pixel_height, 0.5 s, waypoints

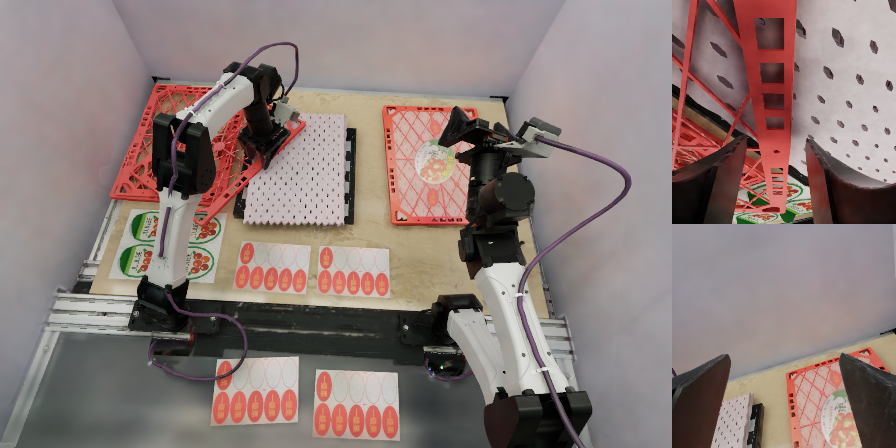R 273 501 475, 16 -27 95, 94 34 -6, 89. L -187 807 612, 6 100 1, 79 -4 -61, 49. Camera 867, 2 89 46, 100 -2 0

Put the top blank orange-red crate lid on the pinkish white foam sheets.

R479120367 L259162053497499500499
